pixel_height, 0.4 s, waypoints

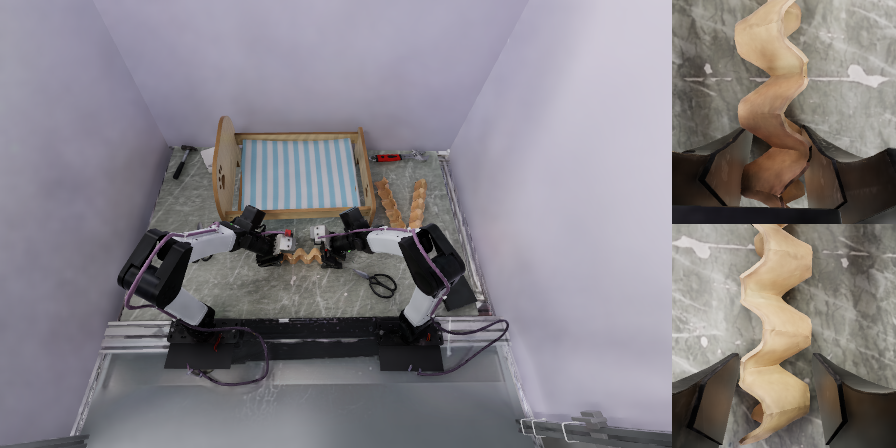R 15 954 435, -78 63 -3, -8 -5 100, 62. L -128 954 428, 68 73 4, 0 5 -100, 42. Camera 974, 5 86 51, 100 -6 0

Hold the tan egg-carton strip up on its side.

R323256020500500500478 L279258017499500502498
